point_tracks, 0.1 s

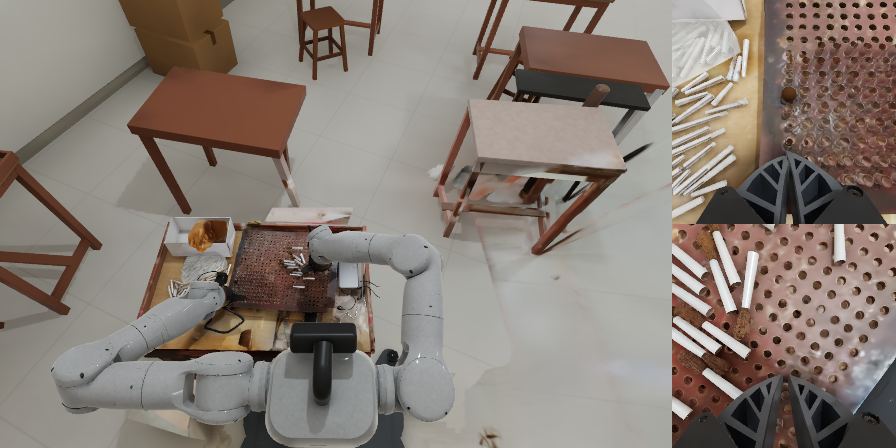R -57 173 1299, -10 42 90, 85 -42 30, 6. L -370 254 1249, 2 16 99, 100 6 -3, 3. Camera 1255, 2 -56 -83
0: (322.8, 260.5, 1.191)
1: (317.5, 272.8, 1.296)
2: (323.6, 269.6, 1.303)
10: (219.6, 297.3, 1.131)
11: (234.5, 296.0, 1.249)
12: (228.0, 295.6, 1.250)

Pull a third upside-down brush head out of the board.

0: (322.8, 260.9, 1.194)
1: (318.2, 272.9, 1.299)
2: (322.9, 270.4, 1.305)
10: (219.6, 297.3, 1.131)
11: (234.1, 296.0, 1.249)
12: (228.4, 295.6, 1.250)
